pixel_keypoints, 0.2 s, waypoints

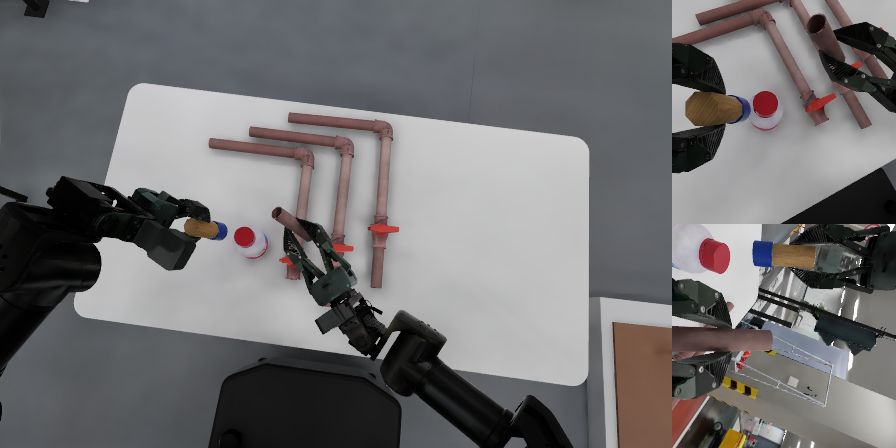R -82 3 803, -56 -82 14, 78 -58 -23, 25. L -260 8 777, 28 12 95, -51 86 4, 32. Camera 964, 0 -21 -98

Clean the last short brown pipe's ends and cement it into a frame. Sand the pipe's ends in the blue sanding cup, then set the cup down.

R491577500454506496462497503 L319487531355508527360496530
